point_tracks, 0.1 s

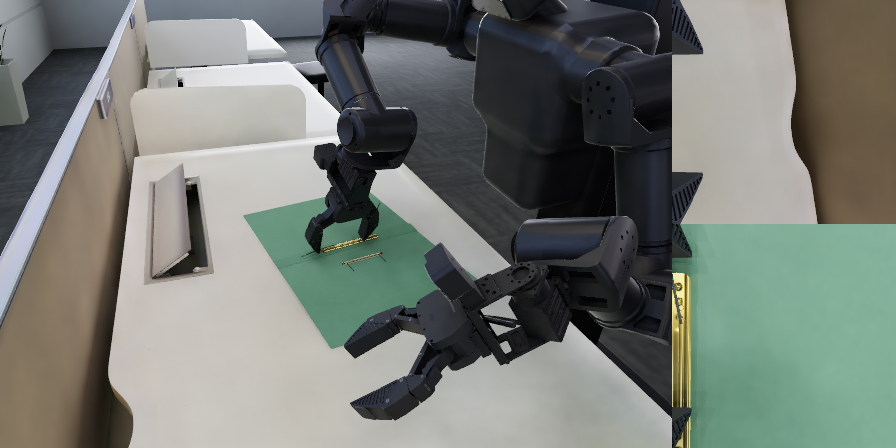R 5 53 1106, -14 66 74, 90 -23 38, 108. L 17 199 617, -82 52 23, -6 -48 87, 92. Camera 609, 0 -86 -51
0: (346.5, 211.1, 1.018)
1: (312.5, 254.3, 1.082)
2: (362.9, 240.4, 1.131)
10: (431.5, 336.9, 0.590)
11: (345.7, 349.6, 0.666)
12: (353.3, 417.7, 0.569)

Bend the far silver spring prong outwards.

0: (349.0, 205.9, 1.018)
1: (315.7, 251.3, 1.078)
2: (366.1, 237.6, 1.127)
10: (431.8, 337.1, 0.590)
11: (347.2, 361.1, 0.648)
12: (351.9, 403.2, 0.587)
